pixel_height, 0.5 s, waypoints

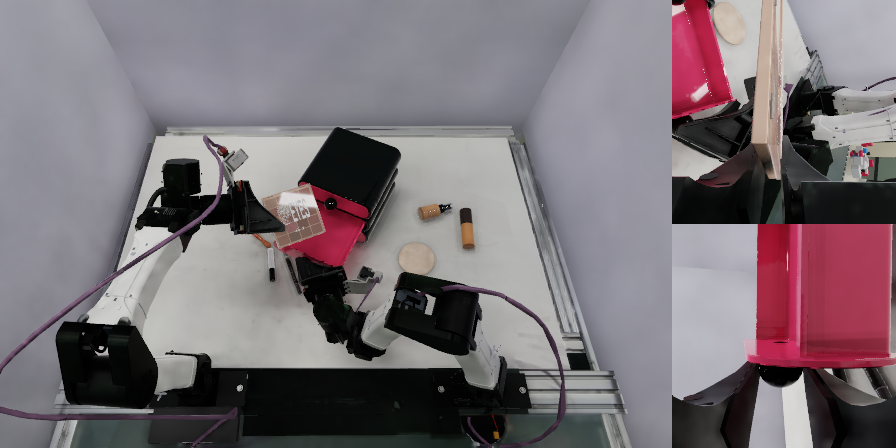R -77 871 409, -25 12 96, 17 98 -8, 30. L -119 701 420, 93 28 24, 36 -83 -43, 12. Camera 965, 0 86 51, 100 0 0

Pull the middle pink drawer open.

R304265095500500501527 L278224264500500500488
